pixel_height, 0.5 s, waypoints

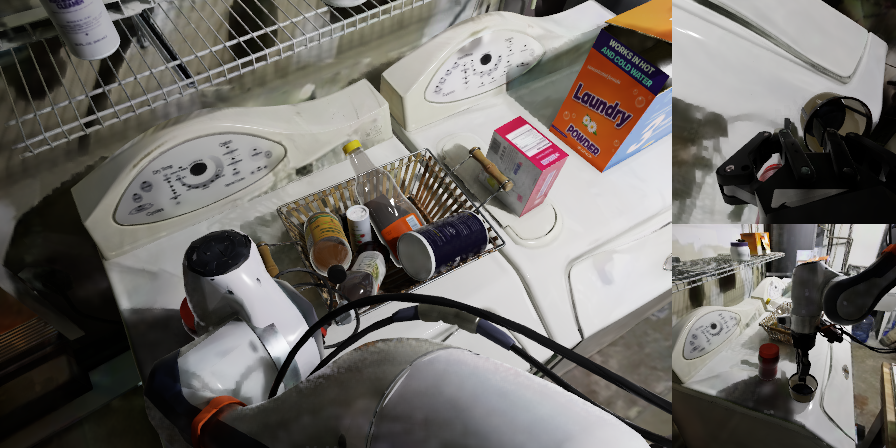R -144 741 205, -7 99 -11, -62 -13 -77, 33. Camera 773, 0 83 56, 100 0 0

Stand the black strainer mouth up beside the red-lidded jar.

R241377071500500500502
